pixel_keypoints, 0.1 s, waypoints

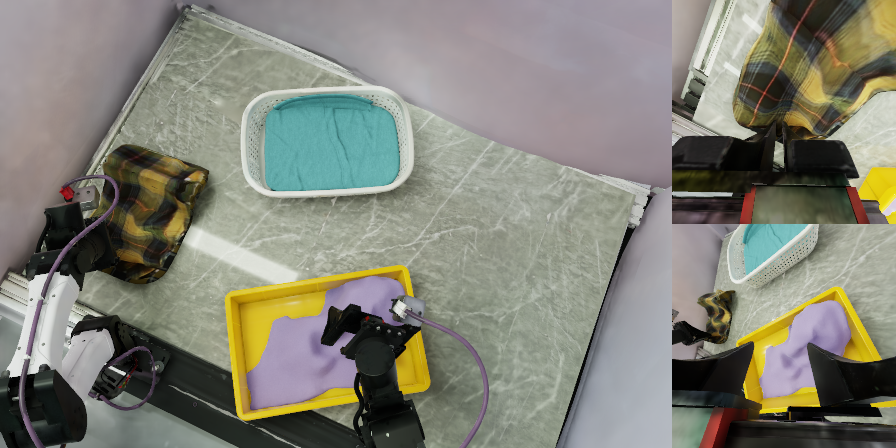R 36 165 1059, -9 -68 73, 87 30 39, 86. L -466 59 1226, -8 -18 98, 98 -21 4, 9. Camera 1241, 0 -29 -96

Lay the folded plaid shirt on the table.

R529725500 L256570506279548506270550506
